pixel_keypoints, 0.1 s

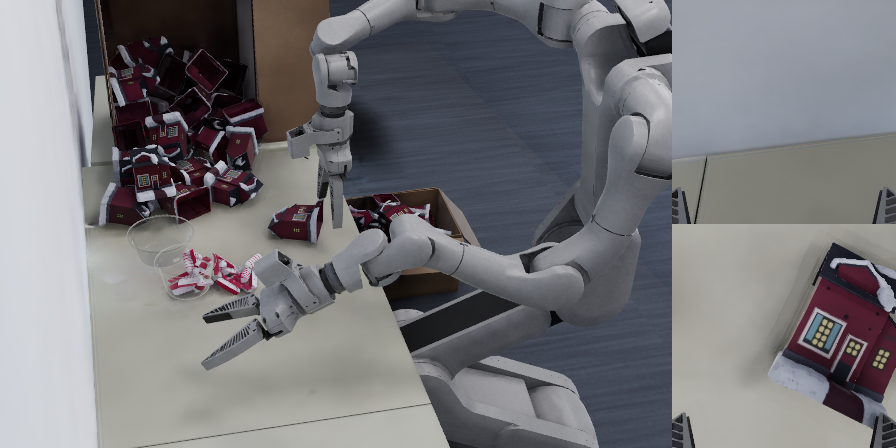R -14 -33 2295, -3 84 55, -28 -53 80, 114. L -225 206 1842, -87 45 18, -9 -53 85, 119. Base. Camera 1333, 0 -83 -56

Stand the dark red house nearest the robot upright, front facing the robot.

R494405498501501497485451500 L432629500374638500373711500 B500500500
